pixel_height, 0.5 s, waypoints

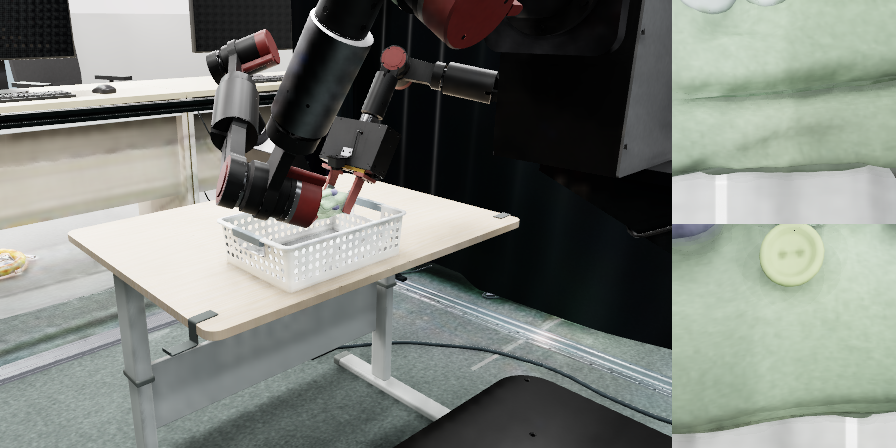R 0 322 1097, -38 87 -33, -67 -1 74, 55. L -66 319 1037, 37 86 34, 67 1 -75, 60. Camera 420, 0 32 95, 100 0 0

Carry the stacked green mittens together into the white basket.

R335236032498499500459 L299246035499500500459
